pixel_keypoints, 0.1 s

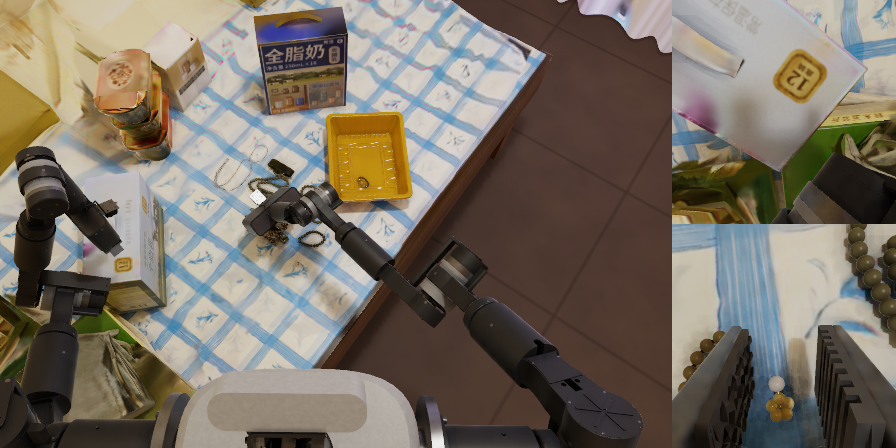R -205 -40 1465, -45 -7 89, 70 -64 30, 21. L -468 24 1118, -1 43 90, 70 64 -30, 80. Camera 1345, 0 -43 -90

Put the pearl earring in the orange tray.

R439482502418484503428472501 L244478499283542499255494499
